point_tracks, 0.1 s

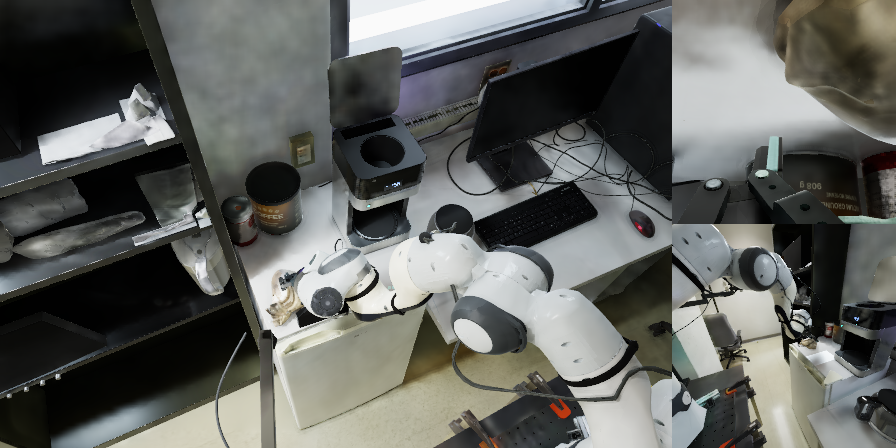R -103 136 1381, -25 -10 96, -93 29 -21, 70. Camera 1267, 0 -58 -81
0: (307.8, 280.8, 1.265)
1: (314.7, 267.1, 1.391)
2: (284.4, 276.9, 1.371)

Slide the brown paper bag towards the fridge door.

0: (312.4, 280.8, 1.257)
1: (319.7, 270.0, 1.383)
2: (289.5, 279.9, 1.364)
